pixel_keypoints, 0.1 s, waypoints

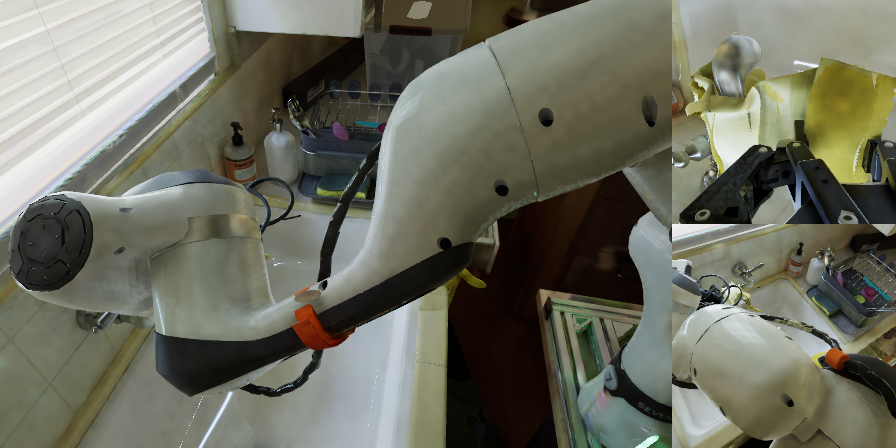R -199 100 624, 1 25 97, -15 96 -25, 39. Camera 828, 0 -75 -66

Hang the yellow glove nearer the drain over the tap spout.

R331589501363587495360608511
